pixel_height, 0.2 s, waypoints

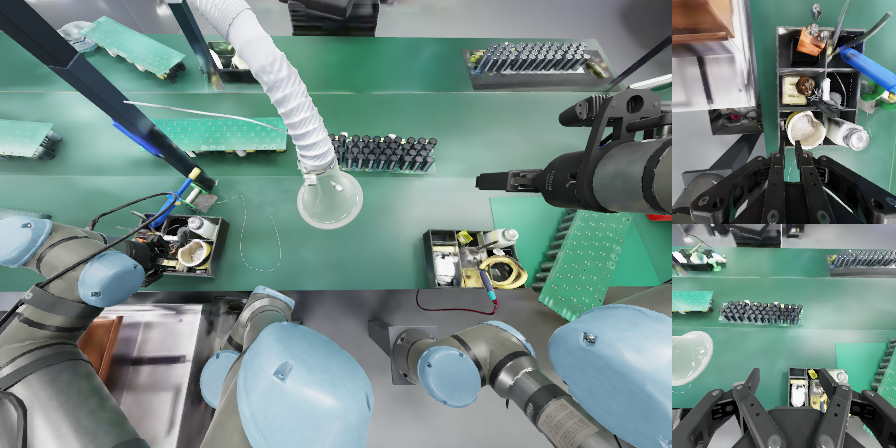R 318 358 214, -1 87 50, 100 0 2, 88. L -465 620 101, 0 100 7, 5 -7 100, 18. Camera 789, 1 94 33, 100 -1 0

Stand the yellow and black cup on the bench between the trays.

L179264135500500500503
